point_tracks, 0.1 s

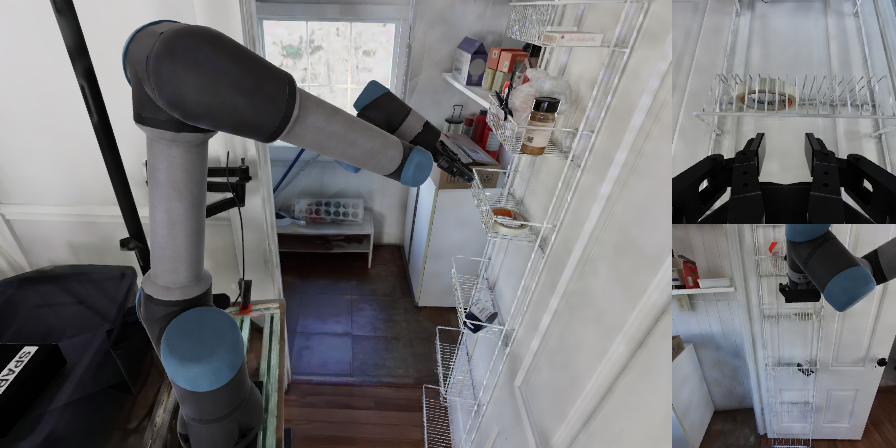R 302 -119 818, 81 56 17, 17 -50 85, 36. Camera 672, 2 -85 -53
0: (426.3, 142.0, 0.798)
1: (467.5, 177.7, 0.794)
2: (464.2, 168.7, 0.841)

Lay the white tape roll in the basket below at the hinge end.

0: (426.1, 142.2, 0.806)
1: (466.8, 177.8, 0.800)
2: (464.5, 168.5, 0.847)
